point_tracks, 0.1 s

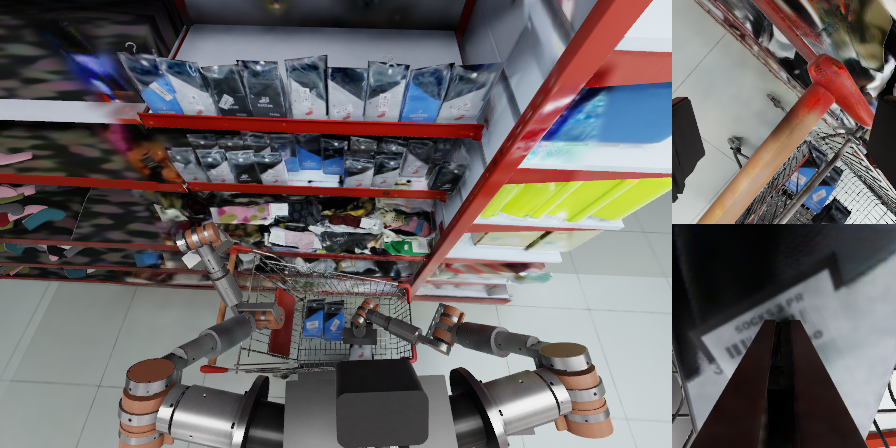R 110 538 1358, 9 61 79, 99 0 -11, 0. L -418 106 1091, -4 20 98, 76 -64 16, 72. Camera 1538, 0 -48 -88
0: (359.8, 335.1, 1.263)
1: (358.2, 343.7, 1.359)
2: (362.7, 343.8, 1.357)
10: (207.3, 249.4, 0.973)
11: (230.3, 245.1, 1.098)
12: (209.5, 261.7, 1.084)

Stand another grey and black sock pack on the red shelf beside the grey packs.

0: (359.9, 334.5, 1.255)
1: (358.4, 343.4, 1.350)
2: (362.9, 343.6, 1.348)
10: (207.4, 249.4, 0.973)
11: (230.3, 245.1, 1.098)
12: (209.5, 261.7, 1.084)
